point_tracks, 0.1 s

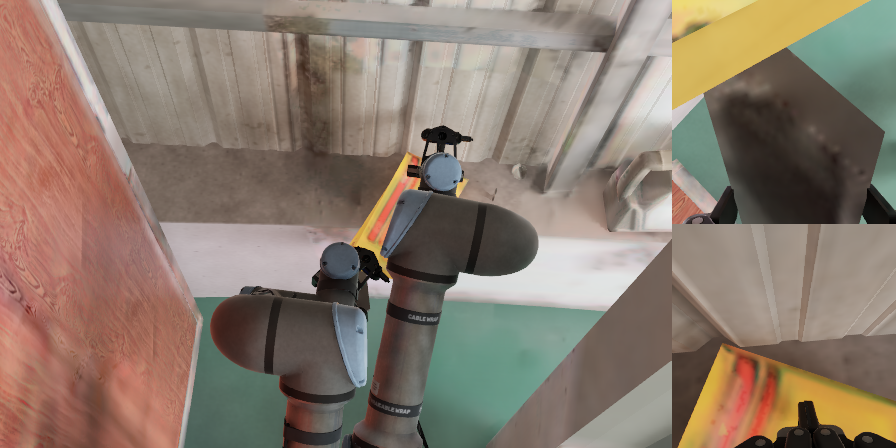R 225 -116 2093, 5 -4 100, 99 12 -5, 1. L 8 189 2020, 0 39 92, 71 65 -27, 84. Camera 2564, 0 -39 -92
0: (436.6, 172.9, 1.973)
1: (429.0, 173.5, 2.094)
2: (437.9, 174.5, 2.093)
10: (339.8, 291.5, 1.910)
11: (356.4, 324.6, 2.006)
12: (323.2, 293.1, 2.035)

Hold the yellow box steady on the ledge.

0: (436.7, 172.9, 1.973)
1: (429.2, 173.5, 2.094)
2: (437.9, 174.5, 2.093)
10: (341.5, 290.0, 1.912)
11: (351.5, 317.2, 2.014)
12: (331.1, 297.9, 2.031)
